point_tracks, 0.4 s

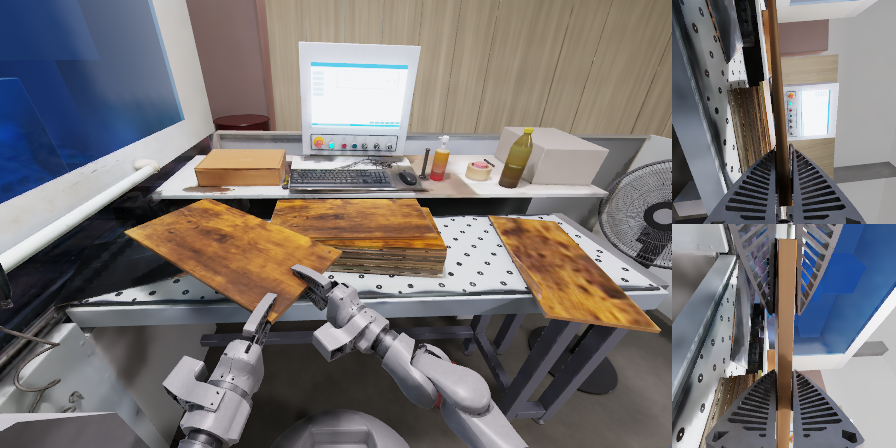R -92 119 646, -74 -44 52, 9 -82 -56, 20. L -137 167 569, 18 -54 82, 8 -82 -56, 19. Base. Camera 615, 0 -85 -52
0: (334.3, 303.5, 0.584)
1: (297.3, 279.8, 0.658)
2: (297.5, 267.8, 0.635)
10: (244.3, 357.8, 0.470)
11: (270.2, 297.3, 0.557)
12: (271.2, 309.6, 0.580)
base: (0.000, 0.000, 0.000)

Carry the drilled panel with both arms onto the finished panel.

0: (354.0, 309.8, 0.568)
1: (321.2, 277.7, 0.649)
2: (321.7, 271.7, 0.638)
10: (258.1, 350.9, 0.480)
11: (290.7, 297.8, 0.568)
12: (290.9, 304.0, 0.579)
